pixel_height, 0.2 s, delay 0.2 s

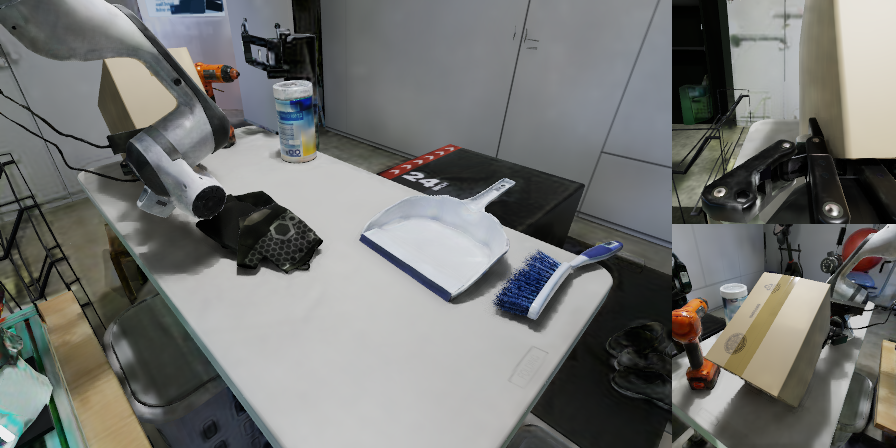R -469 312 820, -69 -2 73, 73 1 69, 7. Camera 434, -2 54 84, 100 3 0

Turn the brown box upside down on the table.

R139152122500500500560
